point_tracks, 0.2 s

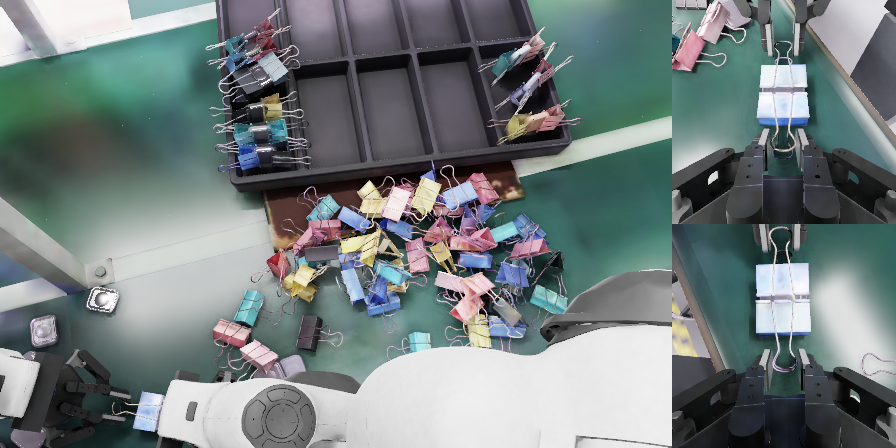R -190 283 856, -42 28 86, 16 -91 38, 23. L -321 263 860, 63 37 69, -16 92 -35, 22. Camera 936, 0 -37 -93
0: (225.5, 420.7, 0.753)
1: (200.4, 436.0, 0.848)
2: (207.6, 405.3, 0.864)
10: (33.2, 391.4, 0.777)
11: (109.9, 421.2, 0.852)
12: (118.3, 391.0, 0.867)

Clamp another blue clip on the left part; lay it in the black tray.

0: (228.1, 421.6, 0.742)
1: (205.5, 428.4, 0.843)
2: (209.0, 413.7, 0.850)
10: (29.7, 389.7, 0.761)
11: (109.9, 412.4, 0.840)
12: (114.0, 397.9, 0.848)
